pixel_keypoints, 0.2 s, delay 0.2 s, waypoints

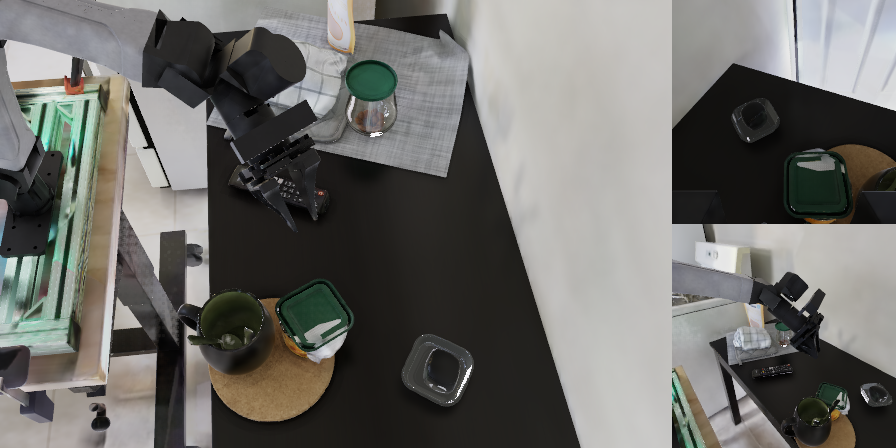R -44 -8 794, 50 85 15, -83 52 -20, 27. Camera 880, 0 -51 -86

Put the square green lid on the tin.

R415368500479476499445506498
